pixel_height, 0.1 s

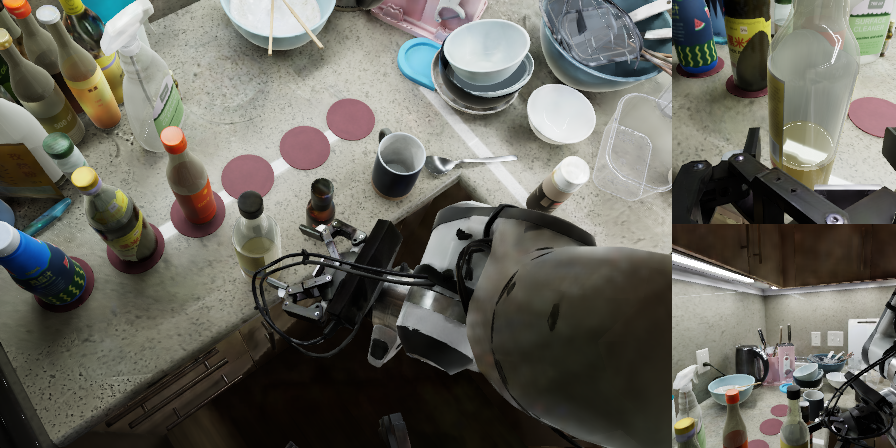R -20 736 251, -82 35 45, 48 -1 88, 88. Camera 853, 7 92 38, 100 -7 0

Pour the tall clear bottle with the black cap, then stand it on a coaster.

R284264098498507497500
